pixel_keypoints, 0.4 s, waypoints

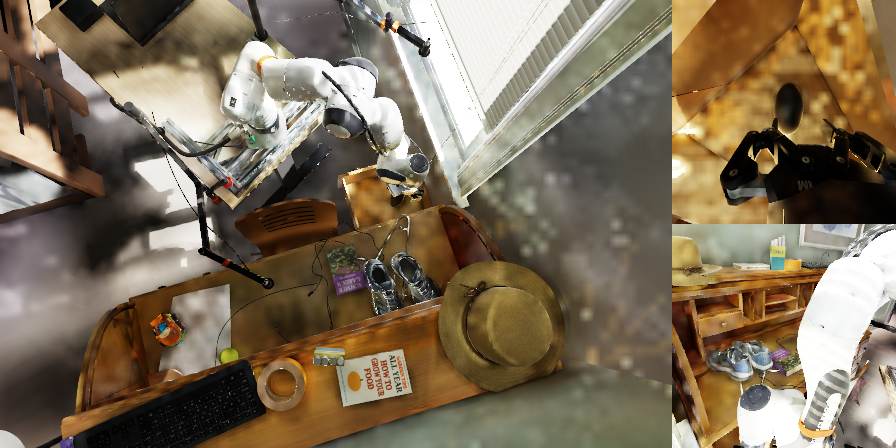R 277 -119 1639, 0 24 97, 93 35 -9, 76. Camera 1642, 0 -18 -98

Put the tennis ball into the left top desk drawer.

R573429429554438434580452434
